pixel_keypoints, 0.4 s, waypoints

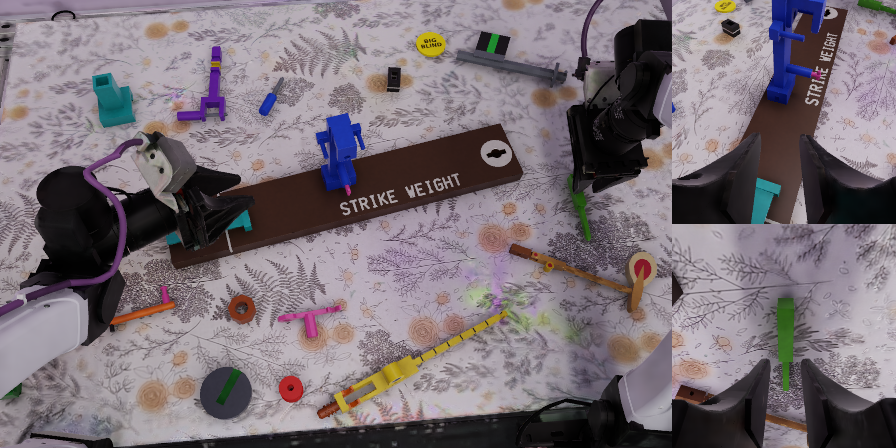R 351 -59 869, -2 22 98, 100 -7 4, 25. L -121 -42 757, 83 -45 33, 55 75 -36, 28. Camera 813, -1 -42 -91

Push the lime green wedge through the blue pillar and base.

R788335496733409489768405488 L311517499412472499391426501
